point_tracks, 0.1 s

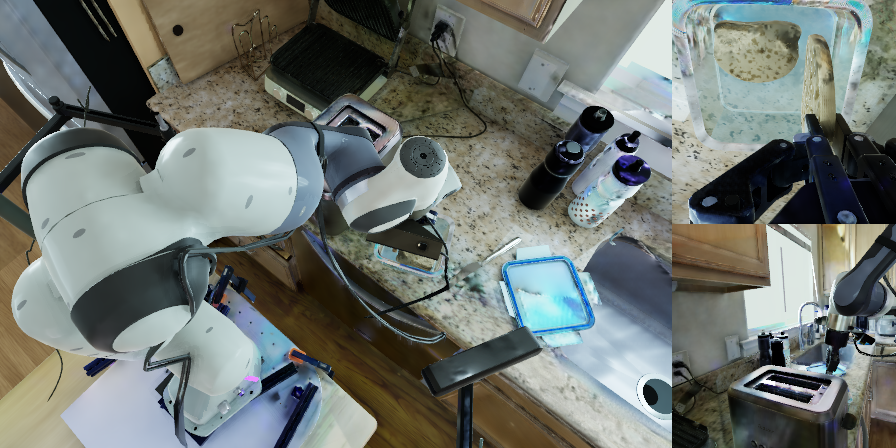R 147 -7 949, 6 27 96, -95 -29 14, 11. Camera 984, -1 -45 -90
0: (408.0, 203.7, 0.833)
1: (409.6, 223.0, 0.946)
2: (395.8, 218.9, 0.951)

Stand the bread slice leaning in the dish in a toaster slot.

0: (398.5, 174.8, 0.774)
1: (402.8, 199.2, 0.886)
2: (388.4, 194.1, 0.892)
